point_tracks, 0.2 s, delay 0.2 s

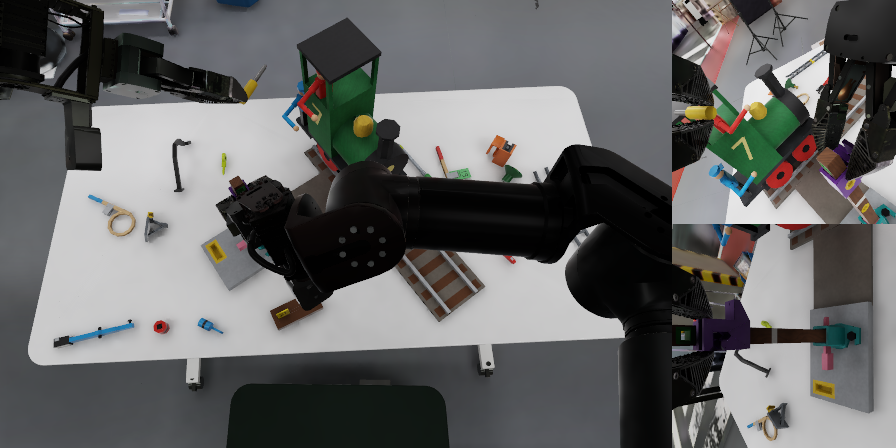R -151 -50 697, -39 -26 88, -82 53 -21, 28. L -138 -180 612, 73 3 68, -68 -9 73, 13. Camera 856, -1 -39 -92
0: (259.6, 210.0, 0.591)
1: (254.7, 185.3, 0.702)
2: (228.8, 200.7, 0.692)
10: (150.4, 73.2, 0.530)
11: (231.8, 97.3, 0.624)
12: (243.9, 94.4, 0.600)

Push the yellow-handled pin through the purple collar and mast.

0: (263.6, 221.0, 0.623)
1: (251.4, 200.3, 0.731)
2: (241.1, 206.5, 0.727)
10: (150.4, 73.1, 0.530)
11: (234.1, 96.7, 0.619)
12: (241.4, 94.9, 0.604)
